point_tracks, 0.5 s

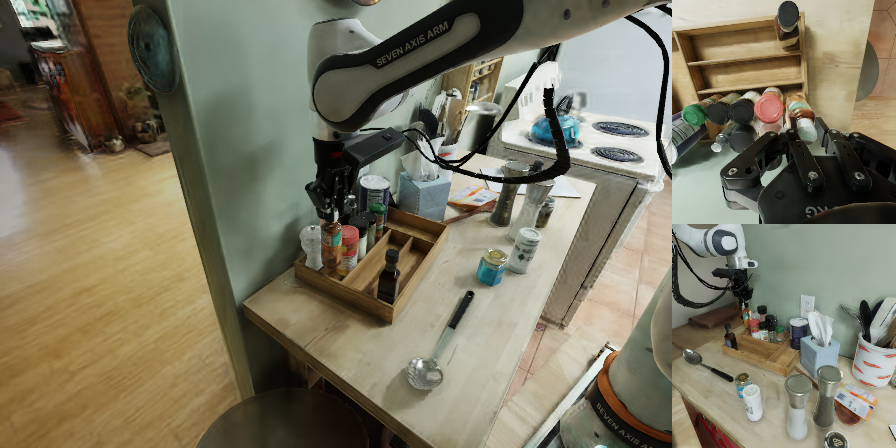R -3 -23 717, 0 83 56, -65 43 -63, 29. Camera 592, 0 -83 -56
0: (334.0, 158.8, 0.650)
1: (342.0, 208.3, 0.732)
2: (326.5, 217.9, 0.701)

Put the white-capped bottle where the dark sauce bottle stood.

0: (364.4, 134.7, 0.600)
1: (364.6, 193.4, 0.673)
2: (358.3, 197.2, 0.661)
